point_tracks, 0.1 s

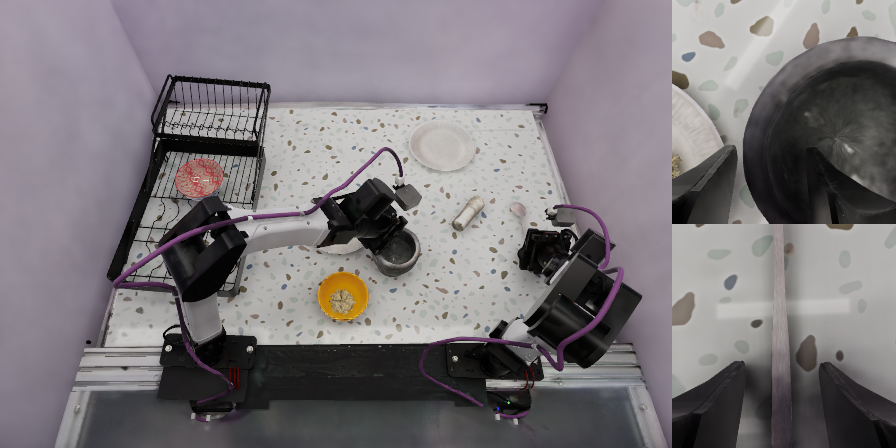R 470 65 1024, 2 -39 92, 100 3 0, 43. L 107 28 968, 56 2 83, 59 69 -42, 39. Camera 942, 1 -49 -87
0: (552.6, 276.0, 0.914)
1: (517.1, 250.5, 1.025)
2: (543.1, 251.4, 1.024)
10: (355.2, 236.3, 0.869)
11: (391.0, 245.4, 0.956)
12: (374.6, 227.3, 0.981)

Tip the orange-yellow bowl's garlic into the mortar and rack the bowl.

0: (557.6, 271.7, 0.894)
1: (520.5, 246.3, 1.004)
2: (547.0, 247.2, 1.004)
10: (355.7, 230.8, 0.849)
11: (391.4, 240.9, 0.937)
12: (374.5, 222.2, 0.962)
